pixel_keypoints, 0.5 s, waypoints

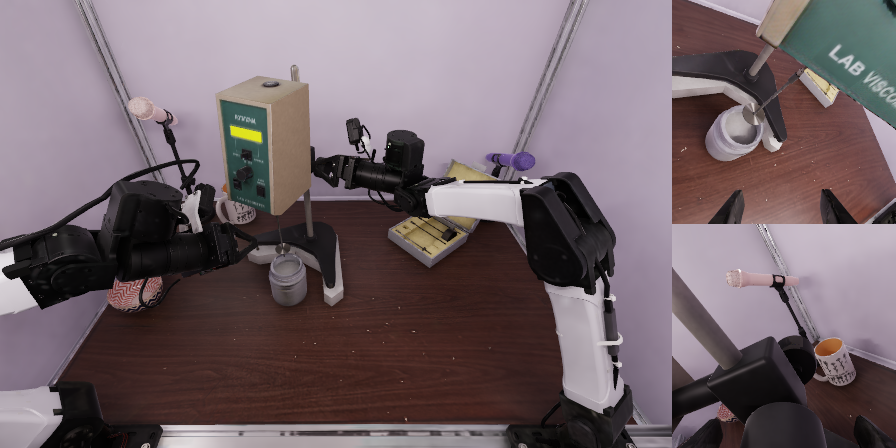R -27 -130 704, -91 -25 34, 39 -18 90, 81. L -166 39 553, 54 -3 84, 80 -28 -53, 47. Camera 641, 0 -77 -63

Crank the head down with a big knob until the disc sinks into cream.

R538429499479414505497413496 L335529473416507472395523473
